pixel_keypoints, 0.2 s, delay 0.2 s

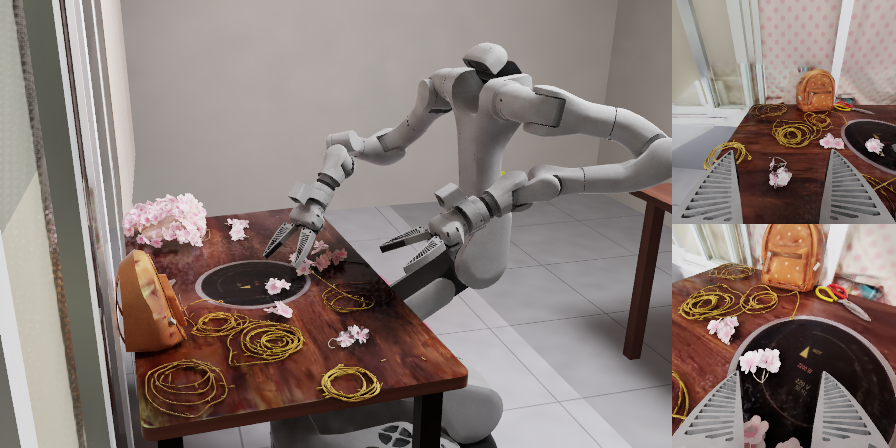R -148 96 1933, -47 83 -29, -76 -22 61, 102. L 137 78 1625, -87 47 -17, -34 -32 88, 119. Camera 821, 0 -94 -34

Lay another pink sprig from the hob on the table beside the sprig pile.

R469502481467566478431549477 L603514500548536498571566502
